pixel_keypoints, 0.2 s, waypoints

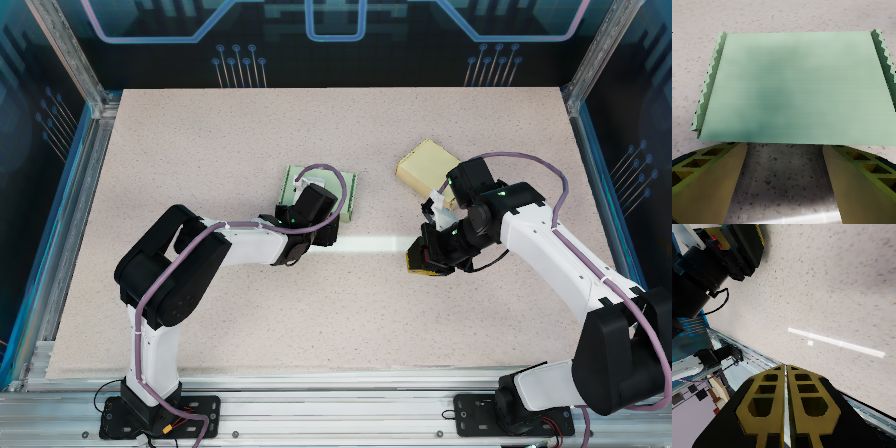R 134 76 900, -58 44 69, 82 27 51, 0. L -57 -11 1086, 8 -21 97, 99 14 -5, 76. Camera 951, 0 -50 -86

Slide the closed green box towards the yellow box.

L466506498499490497451481499
